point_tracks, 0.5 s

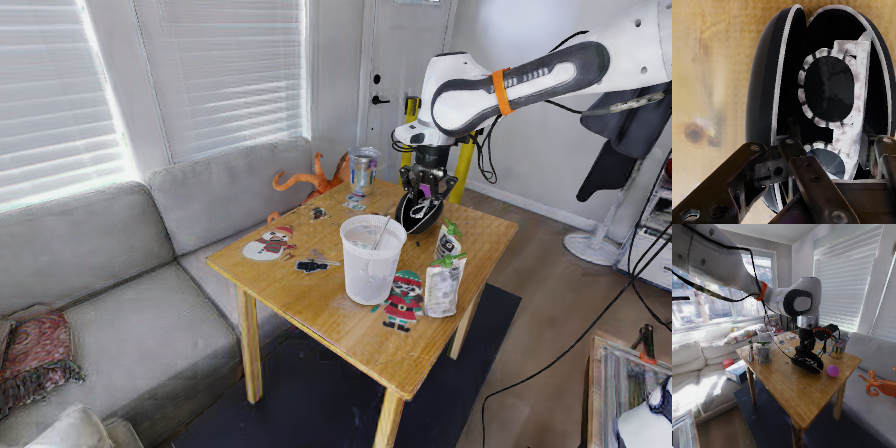R 219 -47 860, -3 85 53, 85 30 -43, 41. Camera 468, 2 -84 -53
0: (430.7, 160.6, 0.795)
1: (411.1, 202.3, 0.872)
2: (434.2, 208.8, 0.847)

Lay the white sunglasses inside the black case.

0: (430.2, 160.5, 0.796)
1: (408.0, 201.6, 0.876)
2: (436.8, 209.6, 0.843)
